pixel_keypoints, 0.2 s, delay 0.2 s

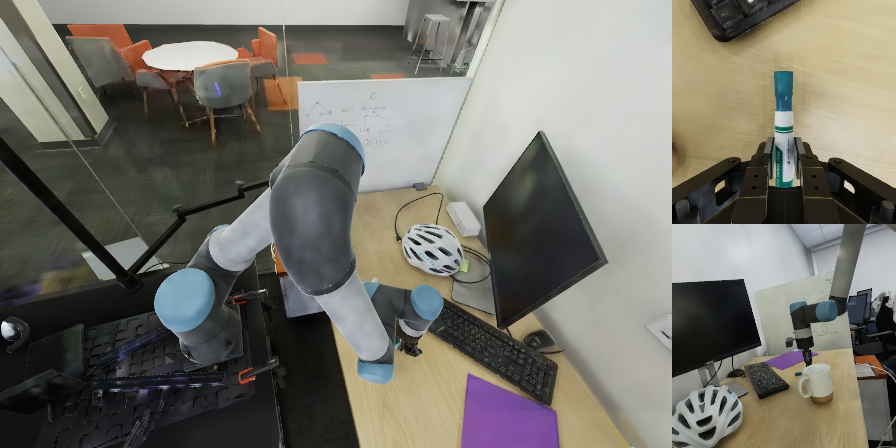R 200 374 849, -6 68 73, 45 67 -58, 17. Camera 913, 5 -68 -74

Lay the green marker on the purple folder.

R573654498562672492566680504
